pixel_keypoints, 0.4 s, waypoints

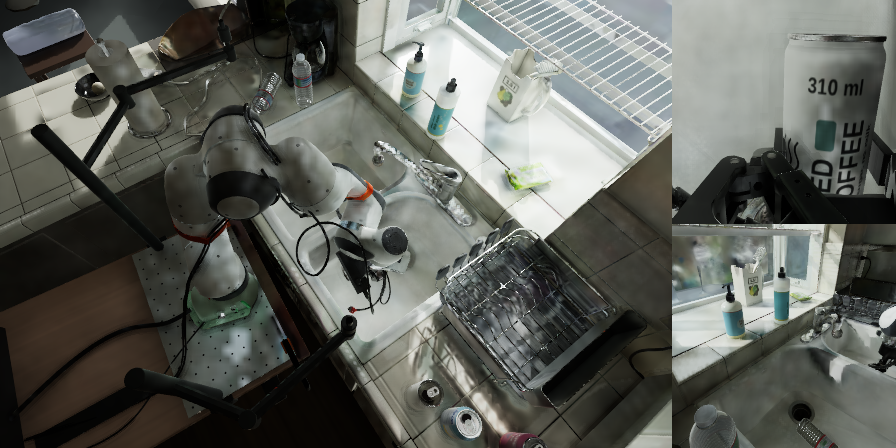R 95 132 1217, -13 28 95, -44 -88 20, 57. Camera 1013, 0 -47 -88

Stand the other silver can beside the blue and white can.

R551552410546596398527568405
